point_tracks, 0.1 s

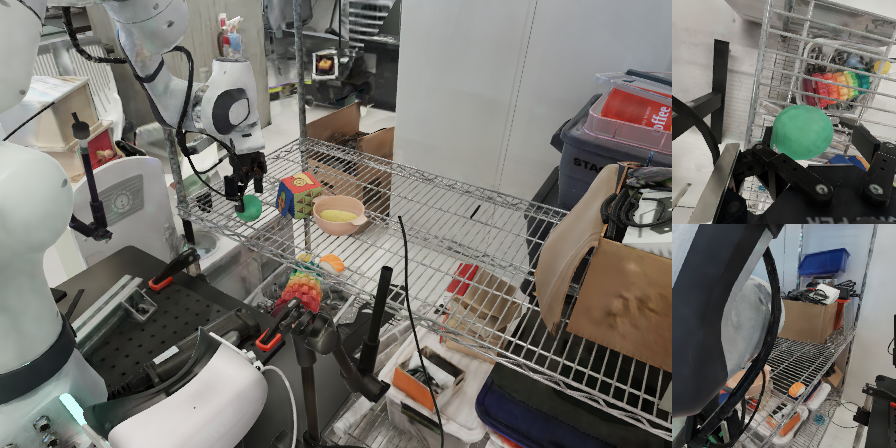R -210 -53 1182, 1 82 57, 37 -54 76, 88. Camera 655, 0 -83 -56
0: (244.2, 158.2, 1.113)
1: (238.3, 214.0, 1.141)
2: (260.7, 191.6, 1.224)

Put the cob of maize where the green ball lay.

0: (254.7, 129.0, 1.060)
1: (252.4, 184.7, 1.100)
2: (267.0, 170.7, 1.155)
